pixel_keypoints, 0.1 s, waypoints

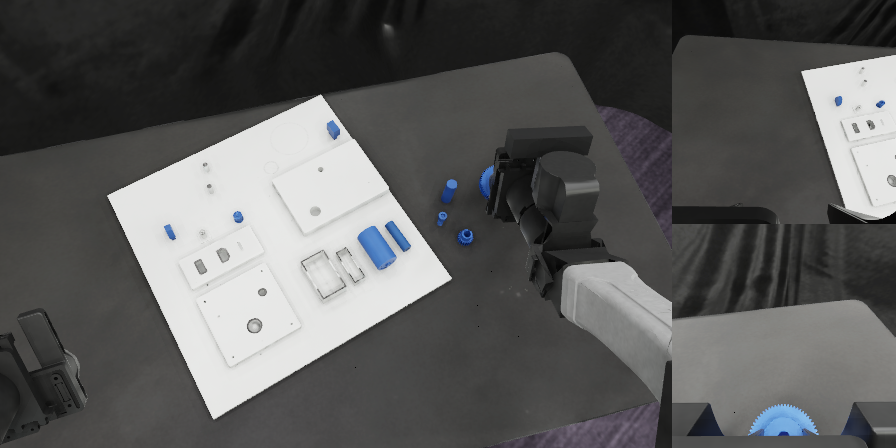R 243 -59 811, -4 -61 79, 100 -5 2, 30. L -300 155 558, -22 -32 92, 95 -29 12, 73. Camera 780, 1 -42 -91

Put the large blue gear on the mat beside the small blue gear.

R681531548642452537668449538 L160856501248709501155753501
